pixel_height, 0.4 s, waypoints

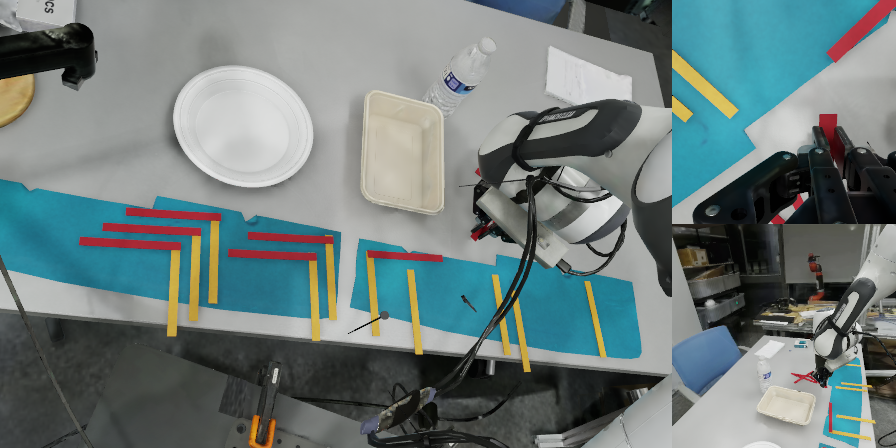R 522 801 375, -3 100 -2, -76 -1 65, 11. Camera 865, 29 88 38, 95 -31 0

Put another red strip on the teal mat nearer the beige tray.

R452252070501564497489
